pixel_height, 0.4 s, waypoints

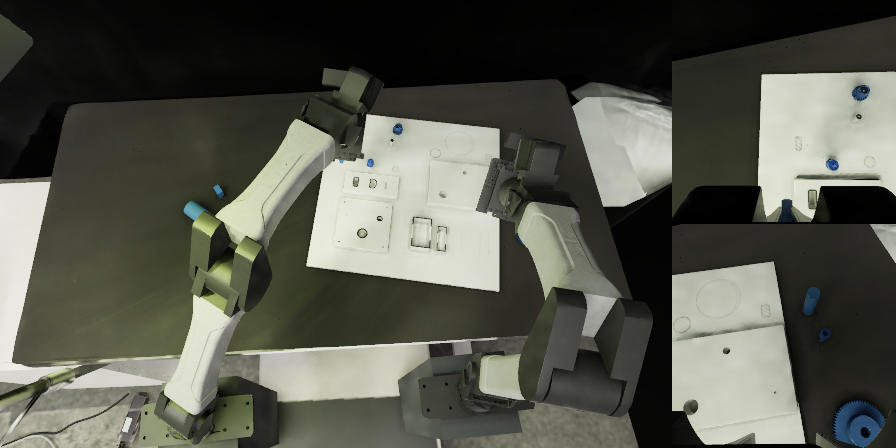R 309 808 378, 17 81 57, 96 0 -29, 53. L 1 767 479, 4 83 55, 99 5 -14, 7. Camera 877, -1 92 40, 100 1 0

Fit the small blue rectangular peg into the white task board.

R528227077507513496501 L356167084495500505493
